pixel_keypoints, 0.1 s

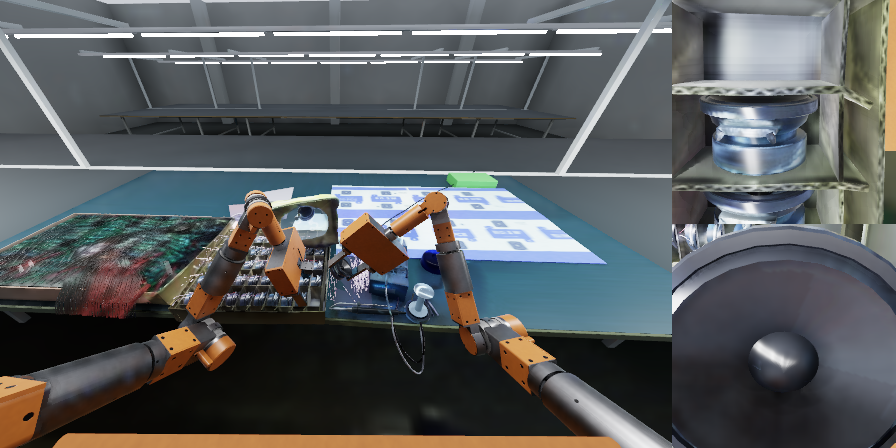R 16 122 586, -70 59 39, 71 59 39, 59. L -92 182 616, 27 80 54, -1 56 -83, 88. Base. Camera 612, 0 -83 -56

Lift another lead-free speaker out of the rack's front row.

R542530497502561510511570483 L453551499463623495469573506 B500500500
